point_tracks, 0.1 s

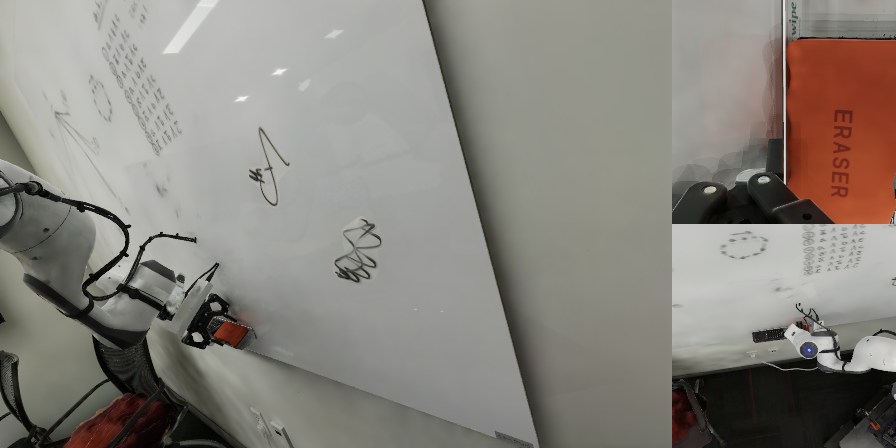R -307 303 913, 61 58 53, -38 81 -45, 66. Camera 614, -34 -91 -23
0: (190.6, 313.1, 0.849)
1: (234.9, 317.4, 0.932)
2: (218.7, 346.5, 0.894)

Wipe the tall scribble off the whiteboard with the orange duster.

0: (193.5, 314.2, 0.853)
1: (237.1, 318.6, 0.936)
2: (221.2, 347.6, 0.897)
